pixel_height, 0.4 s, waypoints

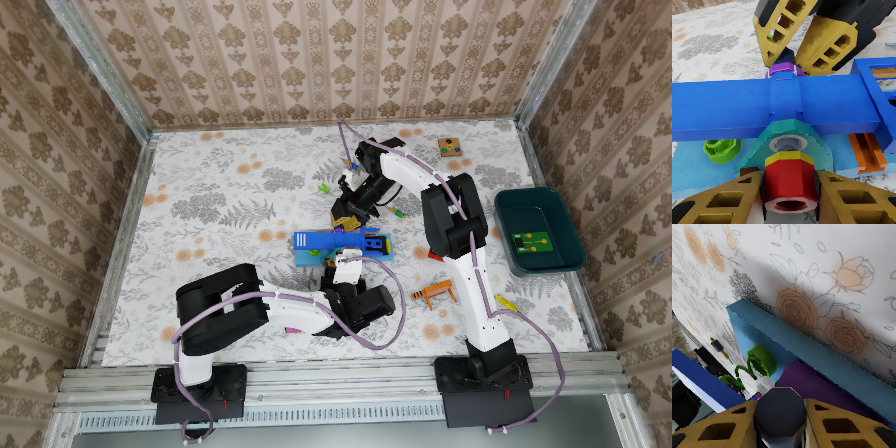R -14 874 495, -65 67 -37, 71 70 2, 21. L -12 873 387, -8 41 91, 99 15 1, 24. Camera 939, -2 87 49, 100 2 0

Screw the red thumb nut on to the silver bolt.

R339224065500500500497 L344262072508496469487
